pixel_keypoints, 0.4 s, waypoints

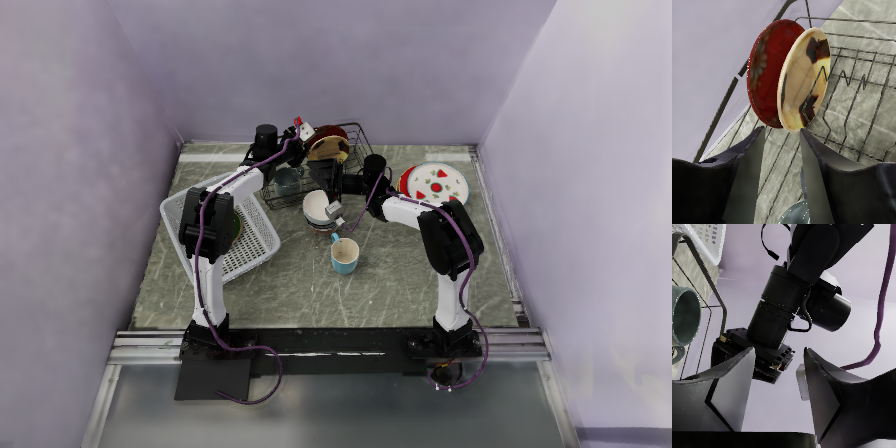R -68 -149 928, -100 -7 6, -3 -37 -93, 48. L -103 -246 1073, 62 -47 63, 65 76 -7, 35. Camera 969, 1 -51 -86

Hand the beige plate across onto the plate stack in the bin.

R519428502478436507475414500 L447405523478395522465373519
